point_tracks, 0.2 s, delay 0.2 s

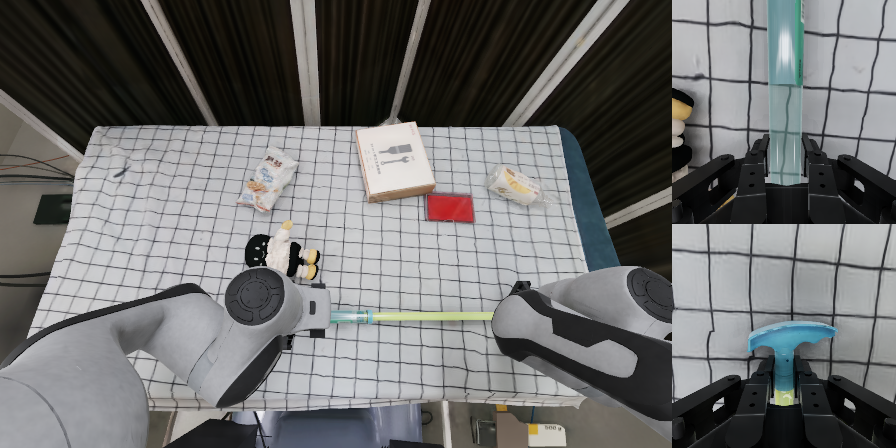R 387 204 676, -1 36 93, 0 93 -36, 15. L -97 202 665, 0 36 93, 0 93 -36, 25. Camera 724, 1 -36 -93
0: (545.5, 310.5, 0.564)
1: (508.7, 307.6, 0.682)
2: (512.0, 324.0, 0.670)
10: (283.0, 311.5, 0.553)
11: (291.1, 327.6, 0.657)
12: (292.2, 306.0, 0.673)

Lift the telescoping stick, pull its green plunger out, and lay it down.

0: (545.6, 311.7, 0.562)
1: (509.4, 312.1, 0.678)
2: (511.3, 321.6, 0.671)
10: (282.8, 313.8, 0.555)
11: (291.0, 323.4, 0.663)
12: (291.4, 313.9, 0.670)
